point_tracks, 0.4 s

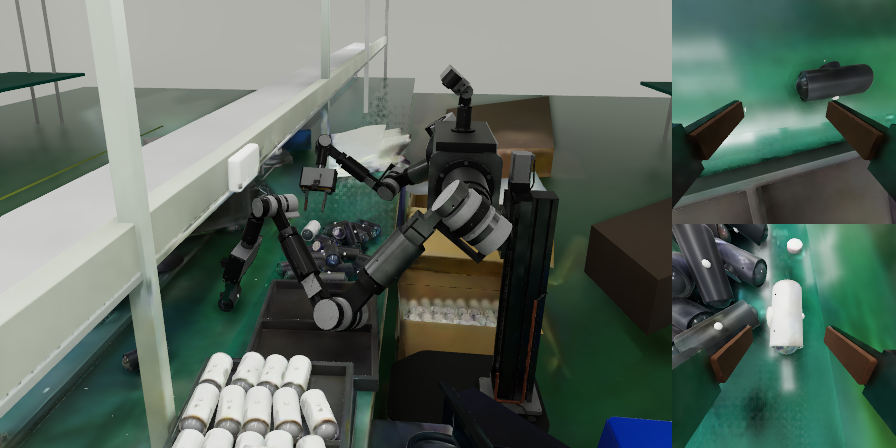R -87 -64 2363, -14 96 -26, -97 -8 21, 65. L -298 187 1690, -34 79 50, 24 -44 86, 74. Camera 854, 0 -94 -34
0: (318.6, 179.9, 2.395)
1: (324.5, 208.8, 2.354)
2: (303.9, 207.2, 2.372)
10: (243.0, 257.3, 1.630)
11: (238.2, 280.7, 1.731)
12: (225.2, 298.5, 1.650)

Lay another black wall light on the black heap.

0: (318.6, 180.0, 2.395)
1: (324.4, 208.9, 2.354)
2: (304.0, 207.2, 2.372)
10: (214.4, 271.2, 1.559)
11: (199.4, 297.0, 1.643)
12: (199.9, 317.6, 1.562)
